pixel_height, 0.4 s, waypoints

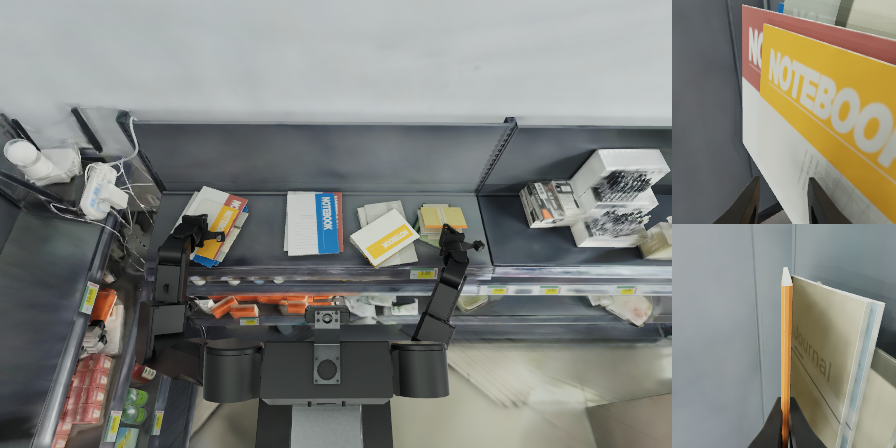R 412 1181 674, -1 26 97, 0 97 -26, 3. L -406 1138 663, 14 56 81, -9 83 -56, 29. Camera 1238, 2 87 50, 100 -3 0

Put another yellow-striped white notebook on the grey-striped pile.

R446227058500500500523 L206222088499500500501
